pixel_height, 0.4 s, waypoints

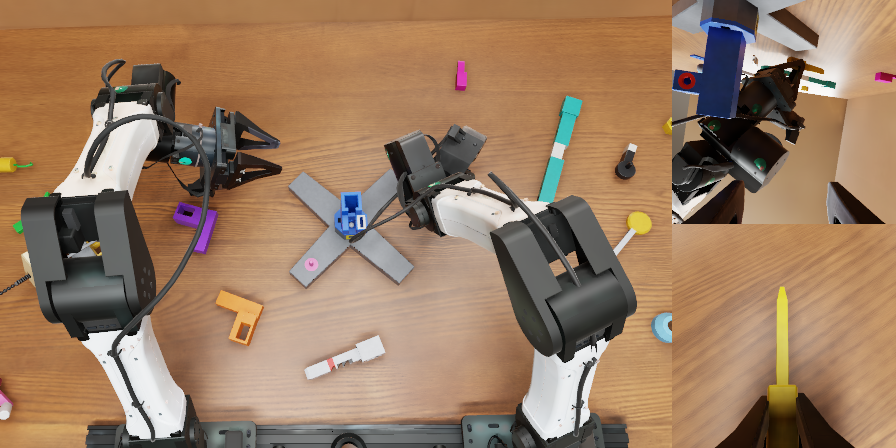R 199 888 412, 37 72 59, 86 -2 -51, 13. L -92 756 377, 92 40 5, -11 13 98, 43. Camera 913, 0 94 34, 100 0 0

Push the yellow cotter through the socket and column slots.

R452169039503500501487
